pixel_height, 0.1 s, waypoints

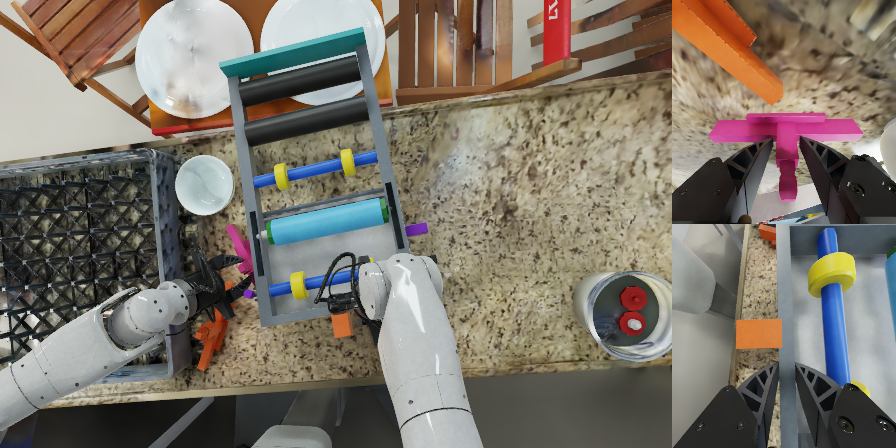R -59 940 -149, -28 93 -25, -19 20 96, 16. L -321 1052 -98, 43 87 24, -49 0 87, 43. Camera 1101, -12 99 0, 99 12 0

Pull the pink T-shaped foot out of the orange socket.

R364304160500500500484 L229278113497490499501
